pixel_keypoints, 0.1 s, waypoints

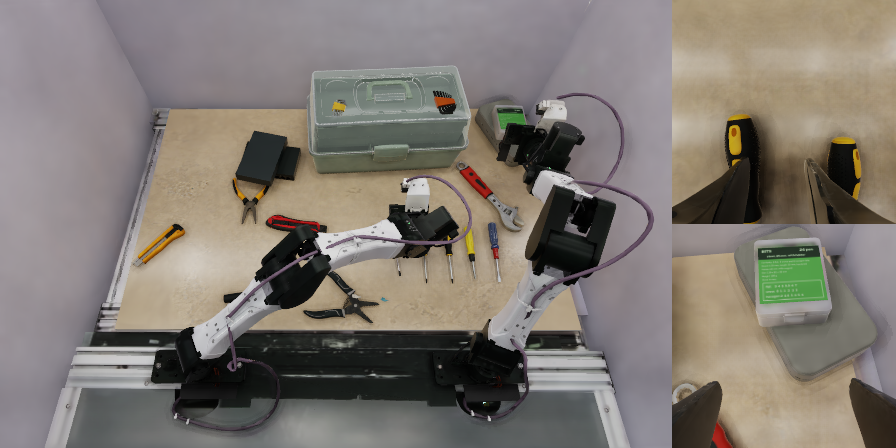R 483 -206 1070, 9 -62 78, 100 9 -4, 92. L 172 8 1057, 0 -38 93, 100 -1 -1, 42. Camera 975, 1 -48 -88

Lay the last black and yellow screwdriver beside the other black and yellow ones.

R698417500661379500708384500 L577521469583496475555496474
